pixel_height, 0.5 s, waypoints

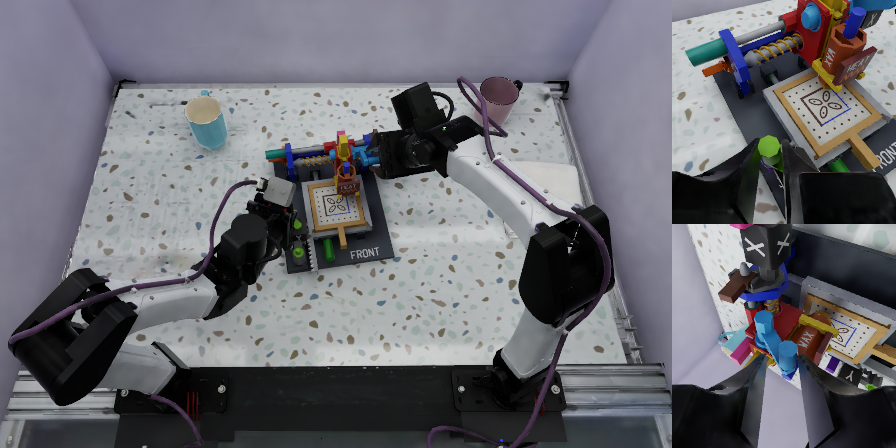R 77 778 571, -20 83 52, 14 55 -82, 32. L -92 835 488, 34 26 91, 94 0 -35, 18. Camera 949, 0 88 48, 100 0 0

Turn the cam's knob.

R384158198498494502502 L280219108498499500482
